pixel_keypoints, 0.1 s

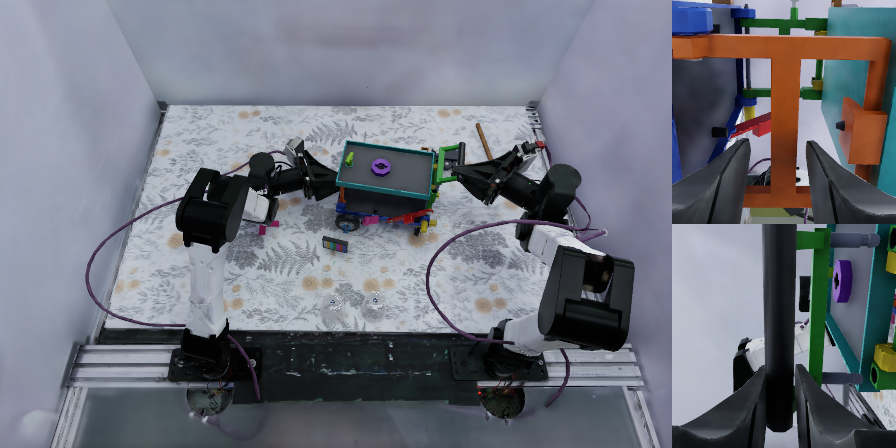R 260 -112 871, -75 -56 34, 2 50 86, 14. L 8 -107 1015, 95 -26 15, -1 -52 -86, 31. Camera 937, -1 -50 -86

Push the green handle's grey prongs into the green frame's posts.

R675467500625416507623424493 L460449501507418499507440505
